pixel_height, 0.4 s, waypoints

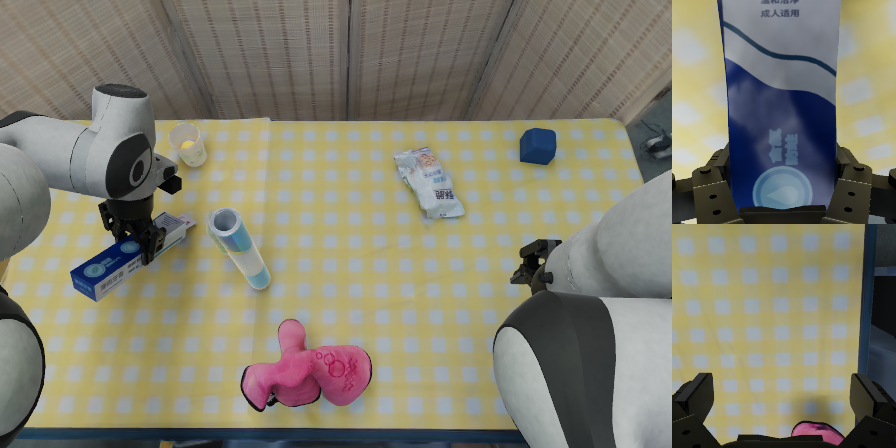R 236 535 104, 0 100 0, -4 0 -100, 85. L -400 760 276, -24 86 -45, 88 0 -47, 52. Camera 854, -1 92 40, 100 1 0

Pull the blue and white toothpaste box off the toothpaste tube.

L133256089505500497499
